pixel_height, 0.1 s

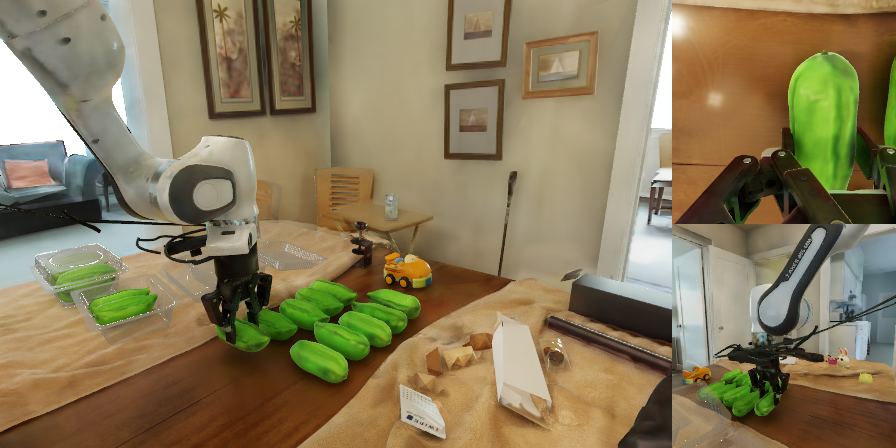R -177 388 687, 0 100 -2, 62 2 79, 48. Camera 435, 0 27 96, 100 2 0

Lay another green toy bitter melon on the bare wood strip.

R248334035502501500461
